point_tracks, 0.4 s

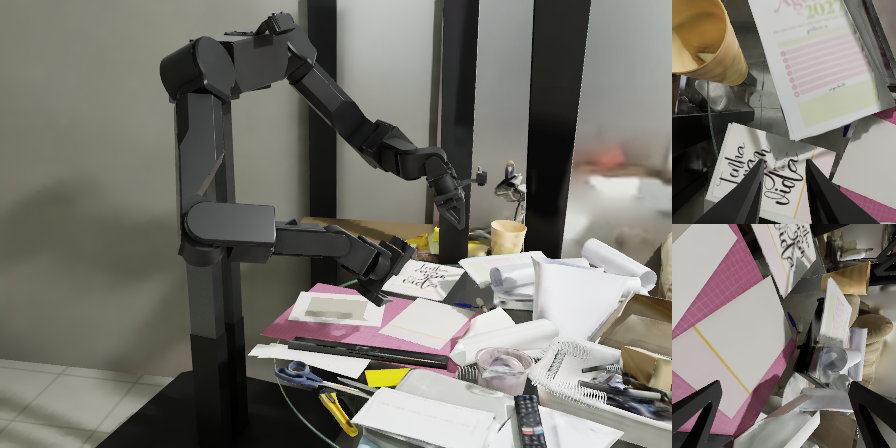R 142 119 1646, 58 33 75, 53 -85 -4, 99. L 308 -5 1872, 41 87 26, -15 35 -92, 32. Base. Camera 813, 0 -94 -34
0: (371.0, 262.3, 1.557)
1: (386.4, 301.5, 1.648)
2: (415.5, 255.3, 1.644)
10: (441.9, 179.2, 1.841)
11: (460.1, 225.8, 1.848)
12: (460.1, 218.6, 1.896)
base: (0.000, 0.000, 0.000)

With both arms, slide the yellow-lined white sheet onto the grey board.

0: (375.4, 262.3, 1.552)
1: (389.1, 303.5, 1.641)
2: (416.2, 256.0, 1.647)
10: (433.3, 186.6, 1.811)
11: (449.0, 235.1, 1.815)
12: (451.5, 227.6, 1.862)
base: (0.000, 0.000, -0.001)
